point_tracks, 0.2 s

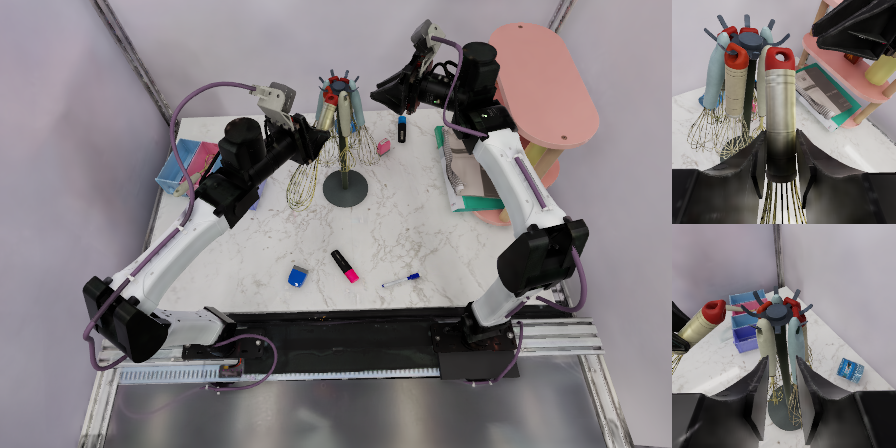R 90 -277 758, -88 -38 28, 47 -76 44, 25. L -34 -189 754, 63 -66 41, 76 40 -51, 26. Camera 956, -3 -48 -88
0: (435.6, 106.2, 0.724)
1: (375.1, 95.9, 0.748)
2: (384.2, 82.8, 0.768)
10: (278.6, 166.6, 0.704)
11: (327.5, 134.7, 0.742)
12: (311.0, 128.6, 0.766)

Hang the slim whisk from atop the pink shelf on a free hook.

0: (428.2, 106.1, 0.731)
1: (368.7, 95.1, 0.755)
2: (378.1, 82.5, 0.776)
10: (277.5, 164.9, 0.708)
11: (319.5, 128.0, 0.749)
12: (312.1, 125.6, 0.758)
